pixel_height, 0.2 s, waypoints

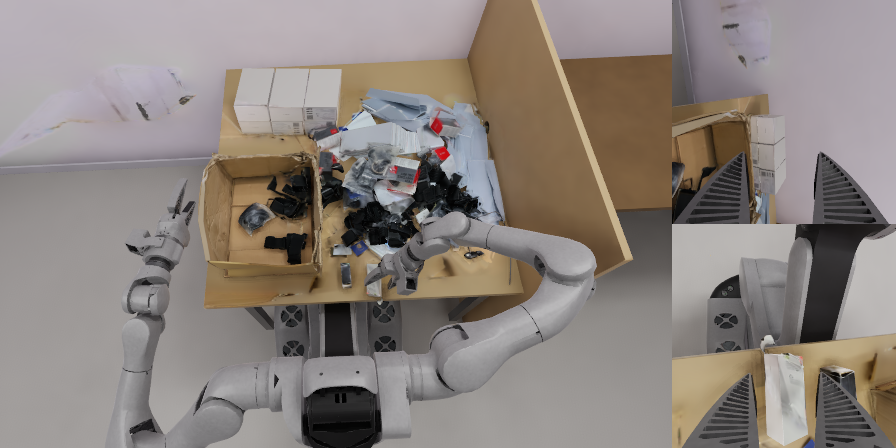R 114 1270 364, -37 93 -10, -93 -36 2, 75. L -434 976 541, 3 29 96, 4 -96 29, 79. Camera 1330, -2 91 41, 100 2 0

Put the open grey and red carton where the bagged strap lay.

R380273108501501501514 L187194354499499500502
